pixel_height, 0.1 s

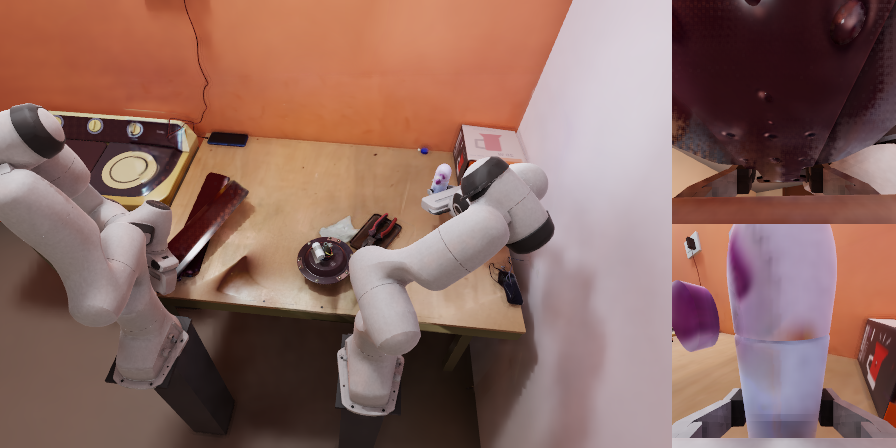R 376 1039 1038, -40 26 88, 91 1 41, 51. L -570 1099 658, -29 83 -48, 86 1 -51, 44. Camera 1138, 1 76 64, 100 -1 0

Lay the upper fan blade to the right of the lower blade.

R439190099500500500460 L142289040501500500456
